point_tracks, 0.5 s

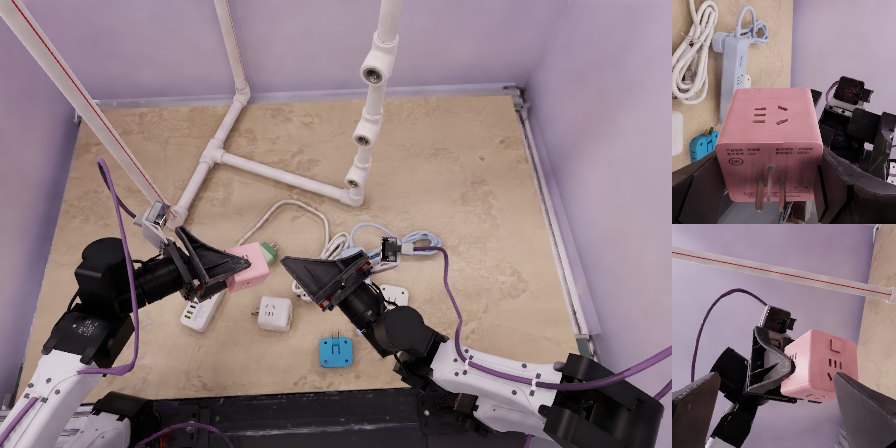R -63 63 693, -66 -73 17, 1 22 98, 84. L -165 73 731, 76 -37 53, 37 -43 -83, 60. Camera 909, 0 -41 -91
0: (346.4, 323.5, 0.673)
1: (292.5, 259.9, 0.642)
2: (298.8, 268.3, 0.744)
10: (166.3, 301.1, 0.667)
11: (241.1, 259.2, 0.698)
12: (232.3, 275.8, 0.764)

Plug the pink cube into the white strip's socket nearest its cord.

0: (350.6, 324.4, 0.672)
1: (299.3, 259.4, 0.640)
2: (302.7, 267.8, 0.741)
10: (188.0, 297.0, 0.662)
11: (252.5, 244.8, 0.662)
12: (254.8, 253.8, 0.725)
